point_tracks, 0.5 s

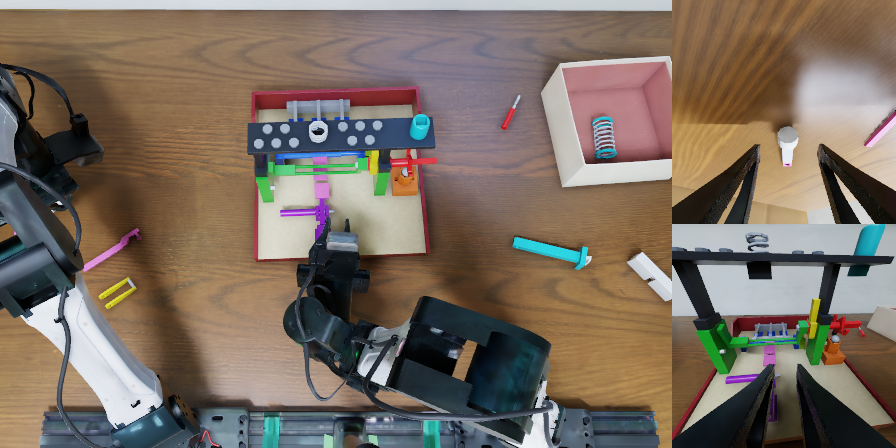R 2 5 840, 8 -90 42, 100 8 -3, 24. L -461 -52 920, -11 41 90, 66 71 -25, 58. Camera 900, 0 -32 -95
0: (330.6, 304.7, 0.789)
1: (323.1, 226.2, 0.841)
2: (352.3, 228.5, 0.839)
10: (25.2, 153.3, 0.811)
11: (66.6, 208.9, 0.910)
12: (41.2, 175.5, 0.929)

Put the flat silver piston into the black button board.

0: (330.6, 304.8, 0.789)
1: (323.1, 226.2, 0.841)
2: (352.3, 228.5, 0.839)
10: (30.7, 160.4, 0.826)
11: (70.9, 214.3, 0.925)
12: (45.6, 180.9, 0.945)
